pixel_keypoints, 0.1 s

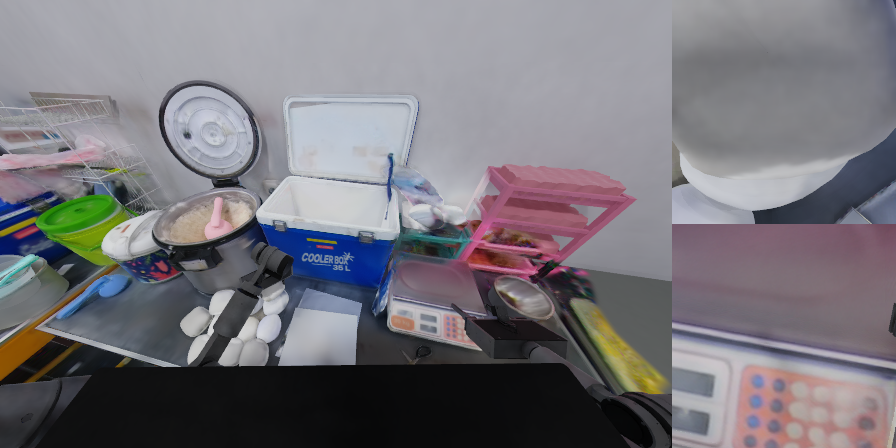R 406 250 562, 2 -6 100, 100 1 -2, 92. L -249 257 741, -15 60 79, 82 -36 44, 85. Base. Camera 746, 0 -77 -64

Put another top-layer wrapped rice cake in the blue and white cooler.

R670663500616624500653625500 L429571458447581461422599469 B500500500
